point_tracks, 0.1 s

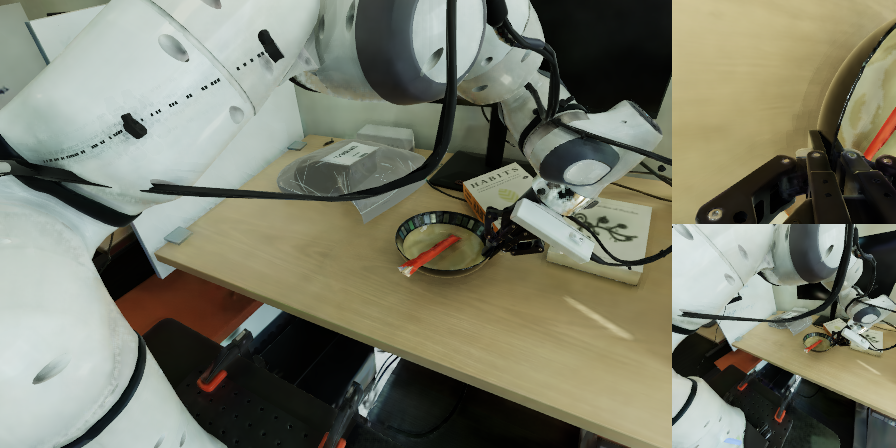R 307 55 815, -38 61 70, -84 -55 2, 8. Camera 602, -12 -80 -58
0: (532.0, 214.3, 0.732)
1: (495.0, 255.5, 0.815)
2: (483.4, 247.9, 0.816)

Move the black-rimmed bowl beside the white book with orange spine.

0: (530.9, 214.6, 0.734)
1: (503.0, 261.1, 0.817)
2: (474.5, 242.6, 0.820)
